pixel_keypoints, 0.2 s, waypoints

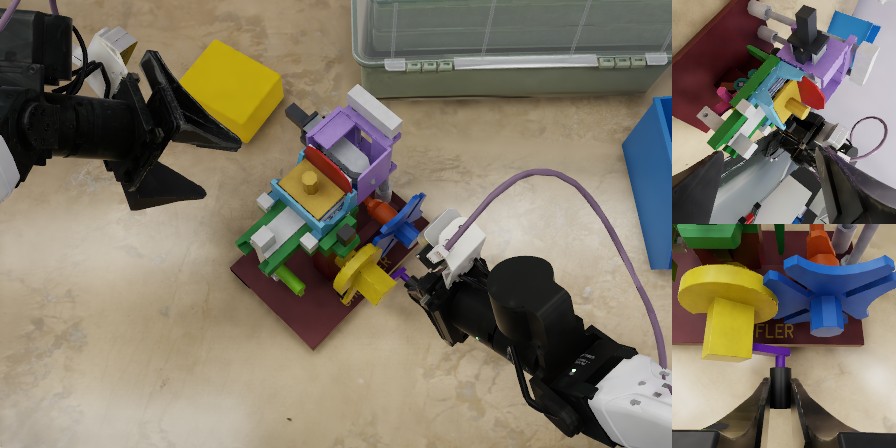R 96 71 822, -63 -38 68, 69 -67 27, 16. L -129 -62 730, 72 -1 69, 55 -59 -59, 76. Camera 849, -1 -37 -93

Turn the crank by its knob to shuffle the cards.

R659681510575613512585596506 L263400500397361498354455502
